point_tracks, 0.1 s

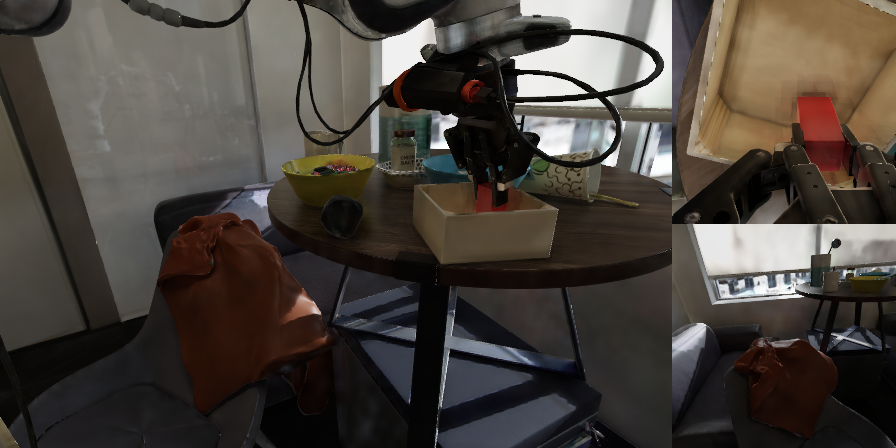R 209 -41 492, 26 86 44, -40 -32 86, 29. Camera 209, -5 -93 -36
0: (483.2, 104.6, 0.440)
1: (505.2, 198.5, 0.471)
2: (477.4, 189.5, 0.513)

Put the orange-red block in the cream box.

0: (484.5, 104.7, 0.441)
1: (499.1, 196.1, 0.482)
2: (485.3, 191.7, 0.503)
